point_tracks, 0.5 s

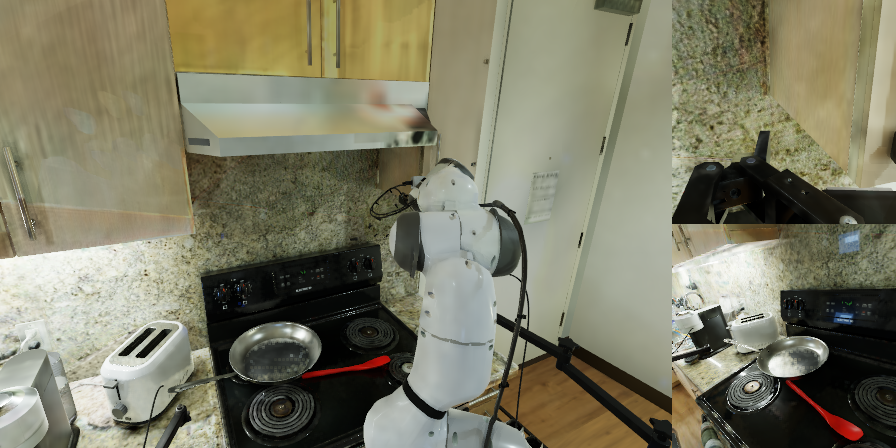R 286 -107 1256, -14 -32 94, 99 -3 14, 88. Camera 903, 0 -95 -31
0: (427.1, 203.4, 1.144)
1: (400.0, 194.9, 1.249)
2: (428.5, 194.3, 1.264)

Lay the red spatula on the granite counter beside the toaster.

0: (437.3, 208.7, 1.084)
1: (408.1, 200.2, 1.190)
2: (437.9, 199.2, 1.204)
